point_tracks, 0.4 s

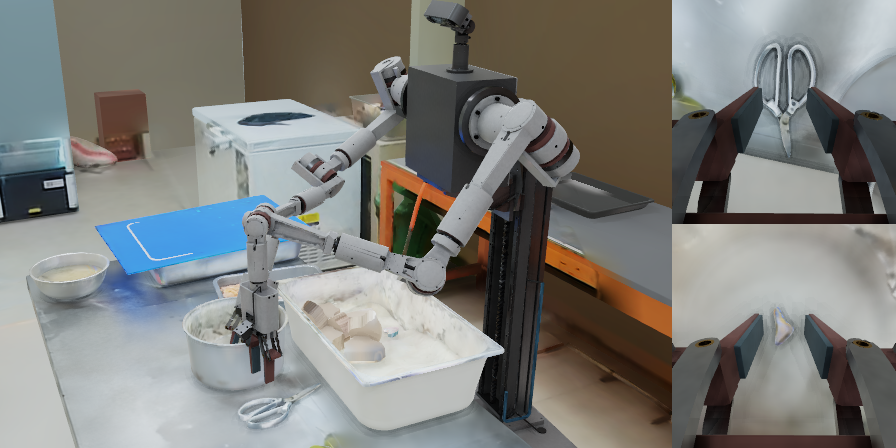R -226 309 1740, -26 96 -11, -86 -18 49, 39. L -152 304 1530, 0 94 34, -64 -26 72, 40. Camera 915, 0 -94 -34
0: (253.2, 306.0, 1.753)
1: (249.4, 359.1, 1.726)
2: (229.5, 352.5, 1.754)
10: (260.1, 319.2, 1.489)
11: (254.1, 365.7, 1.551)
12: (270.8, 377.4, 1.508)

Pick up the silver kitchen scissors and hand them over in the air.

0: (260.4, 274.8, 1.752)
1: (256.9, 327.5, 1.724)
2: (236.6, 321.3, 1.754)
10: (261.2, 328.8, 1.497)
11: (254.9, 374.7, 1.559)
12: (271.8, 386.7, 1.515)
